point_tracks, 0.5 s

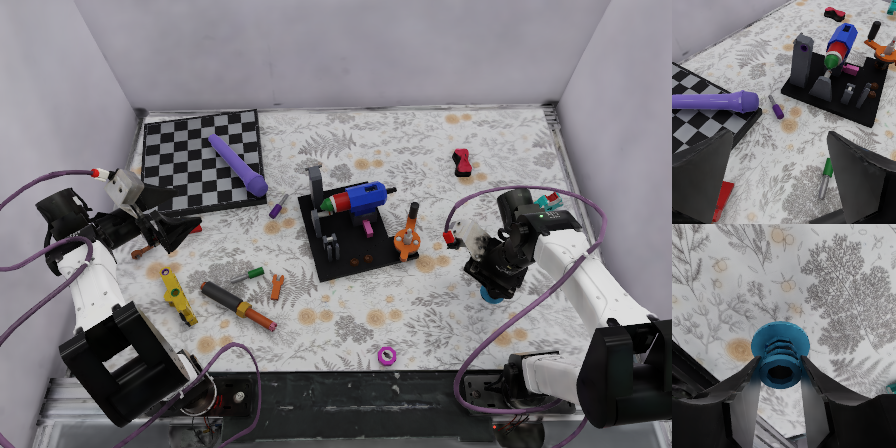R 316 124 936, -20 39 90, 50 -75 44, 30. L -286 -34 875, 75 -53 40, 66 63 -41, 80. Camera 963, -2 -51 -86
0: (528.9, 267.2, 0.828)
1: (490.2, 296.3, 0.925)
2: (499.0, 276.0, 0.947)
10: (122.4, 240.6, 0.826)
11: (197.1, 222.7, 0.854)
12: (168.6, 189.6, 0.895)

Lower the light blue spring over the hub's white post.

0: (522.0, 247.9, 0.817)
1: (484.6, 276.6, 0.916)
2: (491.4, 261.7, 0.933)
10: (122.4, 240.6, 0.826)
11: (197.0, 222.6, 0.854)
12: (168.7, 189.7, 0.895)
